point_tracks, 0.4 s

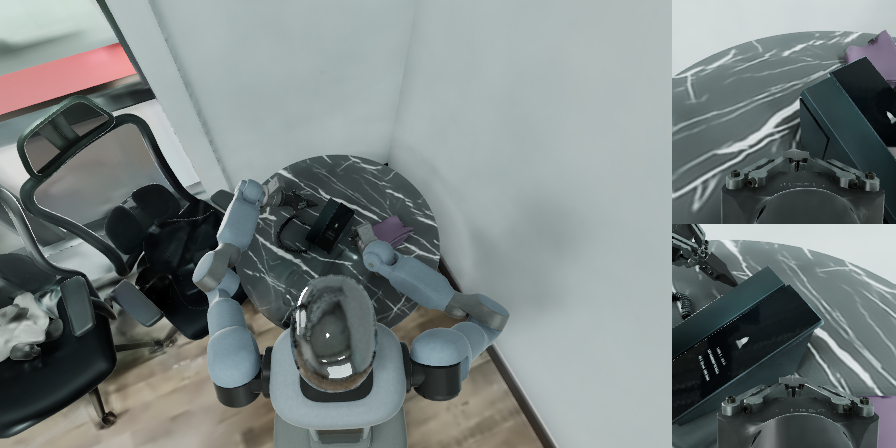R 67 23 1488, -22 -26 94, 91 -40 10, 0. L -77 -76 1537, 74 11 66, 29 84 -46, 0. Camera 1377, -1 -47 -88
0: (362.7, 239.3, 1.376)
1: (351.3, 231.0, 1.487)
2: (356.0, 228.8, 1.489)
10: (291.6, 200.4, 1.458)
11: (317.1, 206.9, 1.533)
12: (315.8, 202.8, 1.542)

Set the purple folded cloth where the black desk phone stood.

0: (374.3, 225.9, 1.344)
1: (359.4, 228.3, 1.456)
2: (365.0, 221.0, 1.462)
10: (288.6, 198.4, 1.458)
11: (314.2, 204.7, 1.533)
12: (312.9, 200.6, 1.542)
